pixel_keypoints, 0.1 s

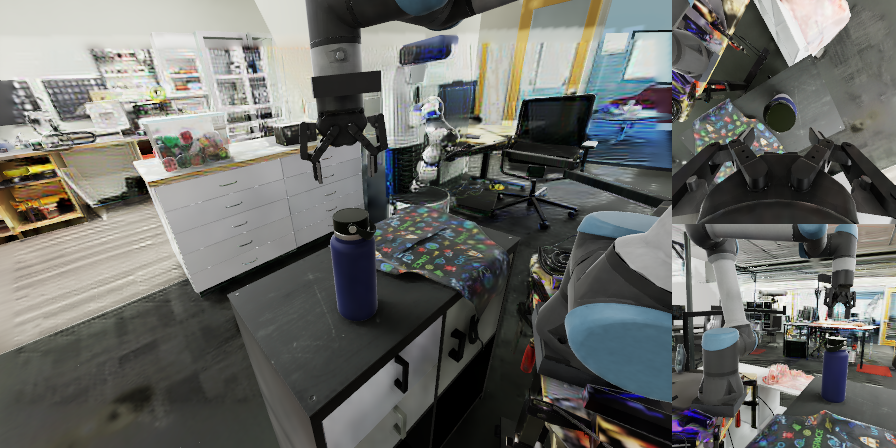R 17 -85 486, 9 90 44, -99 14 -8, 85. Camera 448, -9 -89 -44

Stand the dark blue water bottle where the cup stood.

R504317499540421500480433499
